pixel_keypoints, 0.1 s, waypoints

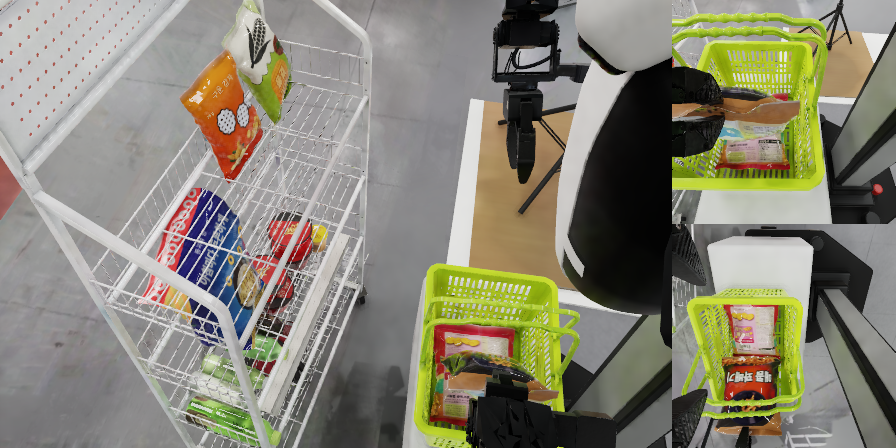R 323 -72 1055, 5 94 33, -14 34 -93, 96. L 258 259 940, 22 4 97, -13 99 -1, 8. Camera 923, 0 -61 -79

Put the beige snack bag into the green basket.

R684339501676427500685454500 L661754551658741544659720544
